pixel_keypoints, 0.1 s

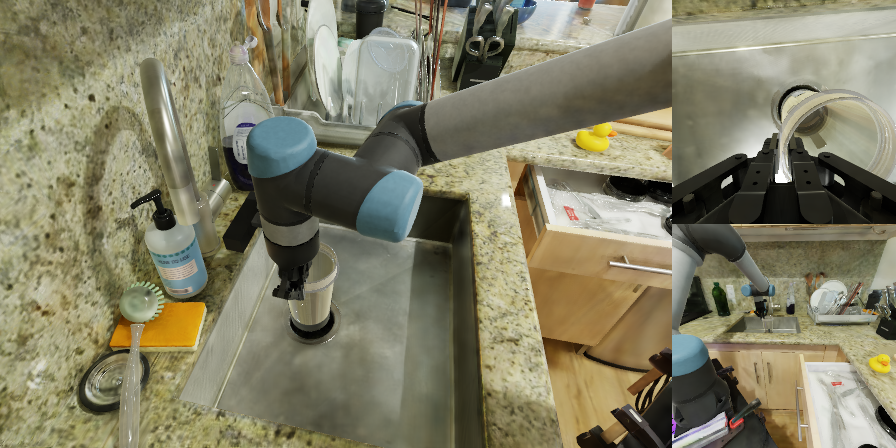R -60 104 647, 0 66 75, 27 -72 64, 8. Camera 673, 2 -73 -68

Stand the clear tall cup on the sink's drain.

R459517502464595506467580498
